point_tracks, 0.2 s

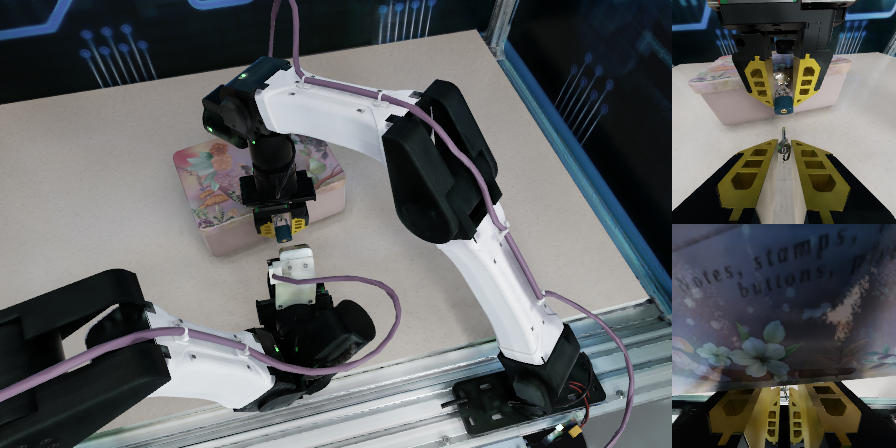R -82 9 748, 2 69 72, 98 -16 13, 24. L -69 70 724, -19 -62 77, 98 -15 12, 12. Camera 702, 0 -54 -84
0: (274.4, 169.4, 0.661)
1: (268.7, 232.0, 0.745)
2: (296.8, 227.4, 0.751)
10: (299.9, 334.2, 0.633)
11: (300.3, 269.1, 0.726)
12: (278.8, 272.5, 0.723)

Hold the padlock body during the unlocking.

0: (274.4, 169.4, 0.661)
1: (276.3, 230.8, 0.746)
2: (289.2, 228.7, 0.749)
10: (301.2, 325.2, 0.634)
11: (297.0, 261.2, 0.726)
12: (283.8, 263.7, 0.724)
